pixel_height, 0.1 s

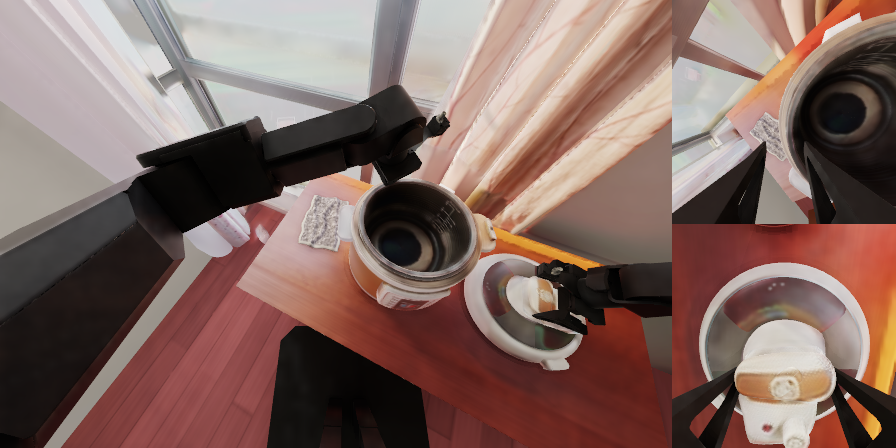R 469 532 104, -23 97 11, 43 0 90, 93. L 104 347 329, 14 94 30, 42 22 -88, 42. Base. Camera 624, -2 86 50, 100 2 0

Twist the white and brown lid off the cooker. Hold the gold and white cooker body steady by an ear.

R540297091500500500489 L388176271498500500500
